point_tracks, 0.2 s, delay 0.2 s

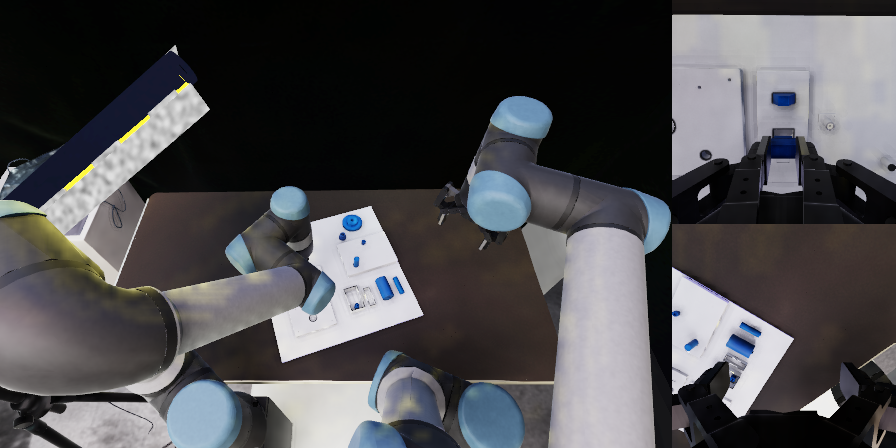R 259 18 747, -2 58 81, 76 54 -37, 85. L -91 120 972, 1 57 82, -31 -78 55, 19. Camera 934, -1 -57 -82
0: (482.2, 194.5, 0.650)
1: (440.2, 219.0, 0.767)
2: (485.5, 247.0, 0.727)
10: (297.7, 245.6, 0.873)
11: (300.0, 263.0, 0.982)
12: (303.9, 275.4, 0.961)

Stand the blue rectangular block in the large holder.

0: (482.2, 194.6, 0.650)
1: (440.2, 219.0, 0.767)
2: (485.5, 247.0, 0.727)
10: (301.5, 245.9, 0.872)
11: (304.8, 266.1, 0.976)
12: (306.1, 272.6, 0.965)
